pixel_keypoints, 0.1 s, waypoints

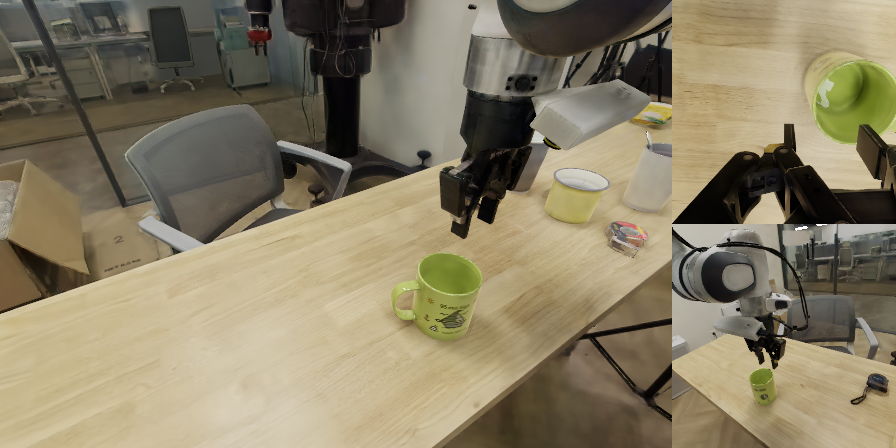R 181 -3 436, 3 82 57, -82 35 -45, 46. Camera 415, -4 -82 -58

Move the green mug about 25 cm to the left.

R671320433662456443630480446
